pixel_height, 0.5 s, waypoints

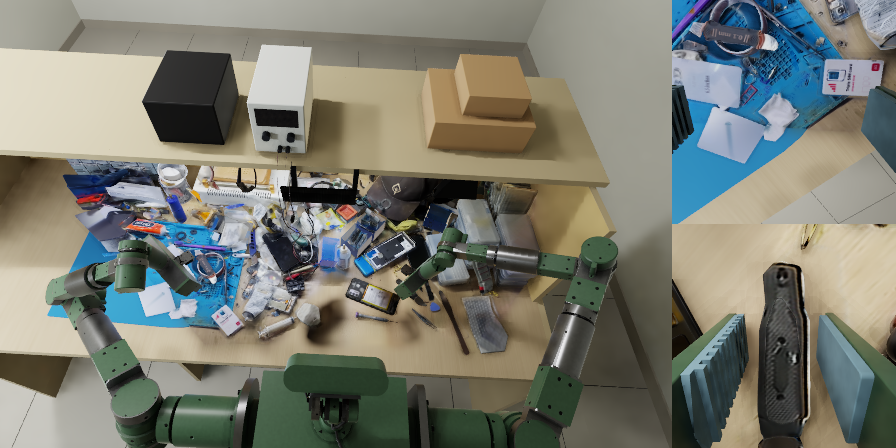R 260 1180 560, -18 97 19, 74 1 67, 35. L -371 967 481, 5 96 27, 72 15 -68, 86. Camera 1195, 2 83 56, 100 -3 0

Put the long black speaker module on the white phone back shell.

R415283044496526499488 L187275229
